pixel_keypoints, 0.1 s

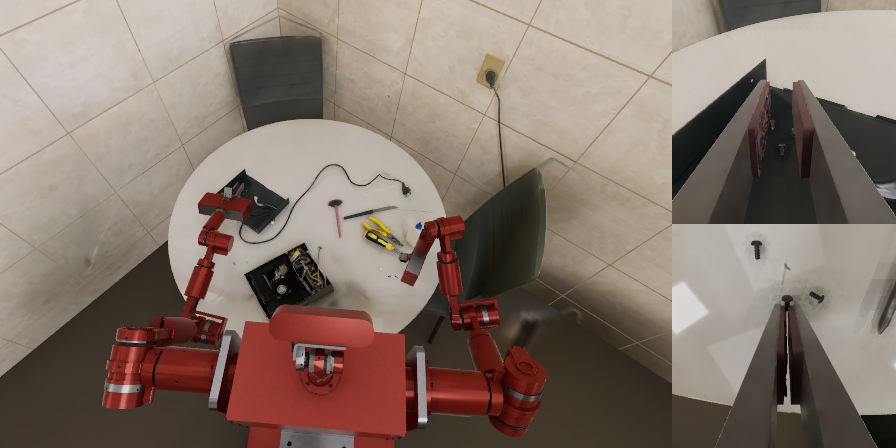R 251 170 1297, -2 51 86, 43 -77 46, 1. L -358 -139 1419, 17 -60 78, 98 17 -8, 12. Camera 1225, 3 -51 -86

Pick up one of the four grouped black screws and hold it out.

R578551501570575503571571499 L392474503407448503402445502
